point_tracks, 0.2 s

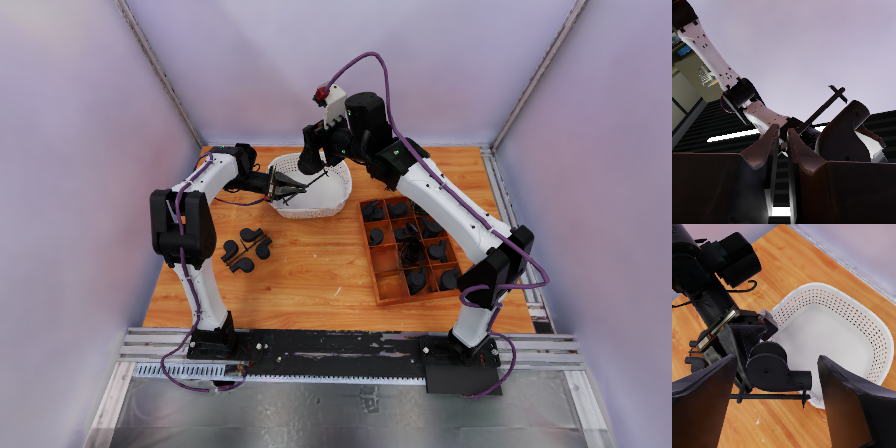R -53 -177 693, -73 -33 60, 65 -60 47, 66. L -89 -93 763, 98 18 12, 17 -98 10, 4. Camera 853, -2 -51 -86
0: (352.3, 159.4, 0.621)
1: (300.5, 158.3, 0.673)
2: (325.7, 140.8, 0.713)
10: (255.2, 179.3, 0.750)
11: (302.5, 183.8, 0.765)
12: (300.9, 192.7, 0.762)

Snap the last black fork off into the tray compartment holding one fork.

0: (349.4, 159.9, 0.620)
1: (297.0, 158.7, 0.669)
2: (322.1, 140.7, 0.710)
10: (255.1, 179.4, 0.749)
11: (302.3, 184.6, 0.764)
12: (301.0, 192.0, 0.762)
